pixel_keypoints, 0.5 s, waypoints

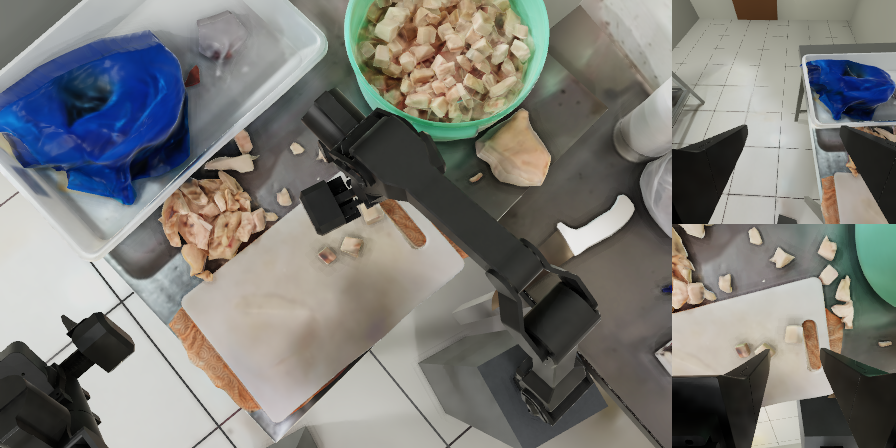R 46 -41 1068, -3 14 99, 89 -45 9, 46. L -337 142 874, -50 -45 74, 75 -65 11, 86. Camera 1226, 0 -17 -99

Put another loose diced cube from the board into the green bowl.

R533437560513480554551456551 L228789500
